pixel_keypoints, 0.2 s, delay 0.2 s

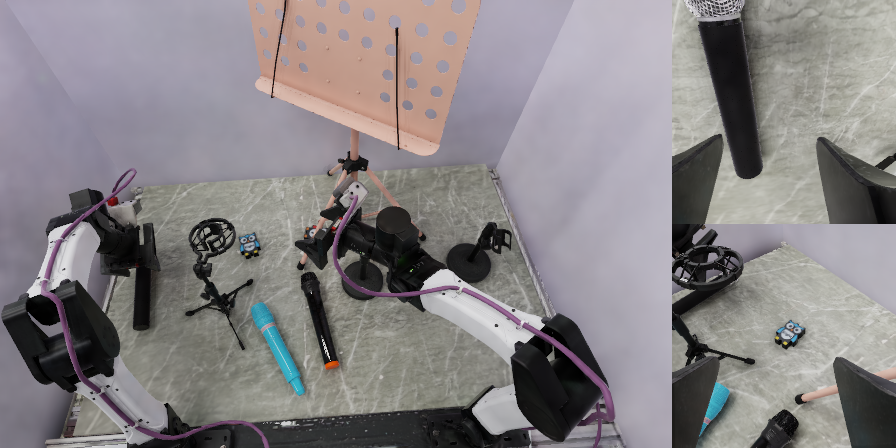R -46 7 779, -85 -38 35, 52 -67 53, 87. L -468 105 923, 1 26 96, 98 -17 3, 69. Camera 924, -2 -57 -82

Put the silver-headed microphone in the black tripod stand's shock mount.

R517530495450526487477468483 L274538532316555525283565521
